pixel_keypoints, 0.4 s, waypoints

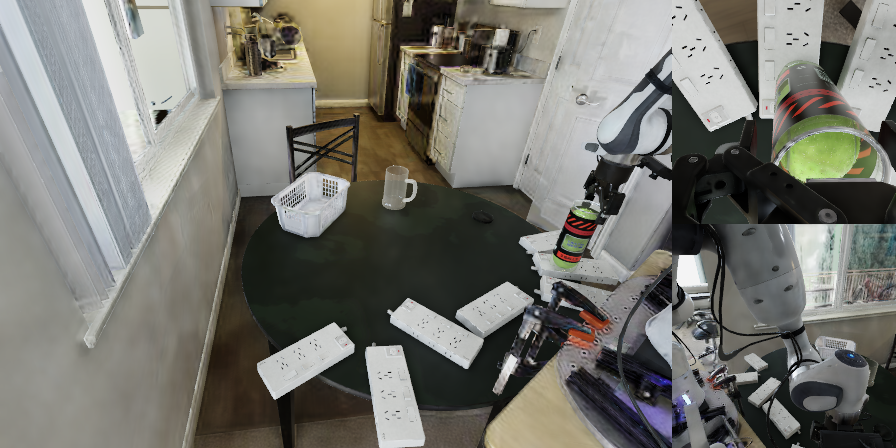R 706 -24 1003, -2 83 56, -18 55 -82, 87. Camera 738, 1 -83 -55

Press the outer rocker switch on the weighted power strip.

R807438496770478501789512494
